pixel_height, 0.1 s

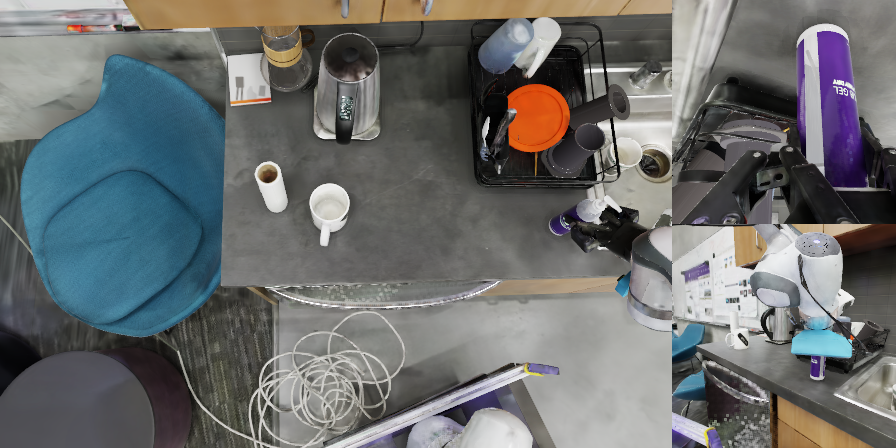R 532 1008 274, -36 71 61, -86 -1 -50, 48. Camera 1107, 0 97 24, 100 0 0

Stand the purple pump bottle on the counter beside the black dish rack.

R582213098500500498460
